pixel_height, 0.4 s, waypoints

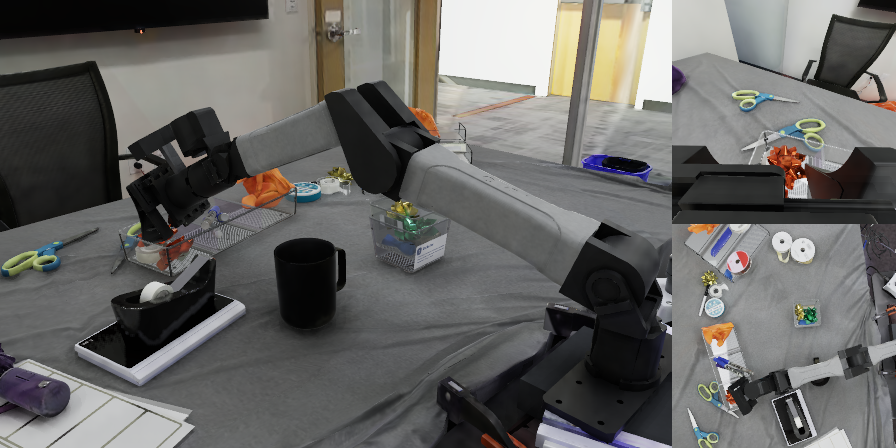R -302 390 908, -78 47 40, 40 -11 91, 65. Camera 440, -1 39 92, 100 2 0

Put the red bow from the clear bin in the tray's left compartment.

R157206095501501501499
